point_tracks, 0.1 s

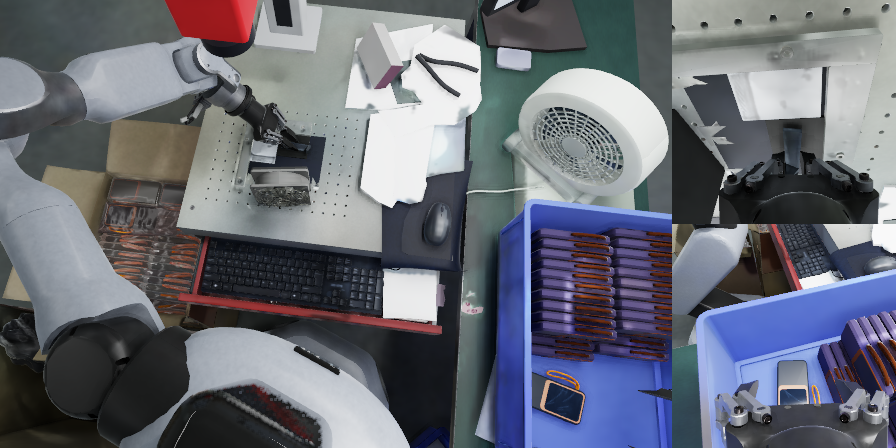R 482 312 686, -53 4 85, 37 -89 27, 86. L -94 -186 1017, 60 38 71, 21 -92 32, 17. Camera 937, 0 -29 -96
0: (736.5, 449.7, 0.585)
1: (631.3, 453.4, 0.672)
2: (643.2, 386.0, 0.701)
10: (259.6, 117.6, 0.932)
11: (298.0, 139.0, 1.023)
12: (294.3, 152.5, 1.011)

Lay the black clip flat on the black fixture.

0: (736.6, 449.8, 0.585)
1: (631.4, 453.7, 0.672)
2: (643.3, 385.9, 0.701)
10: (259.7, 116.9, 0.933)
11: (297.3, 141.1, 1.021)
12: (295.2, 148.5, 1.015)
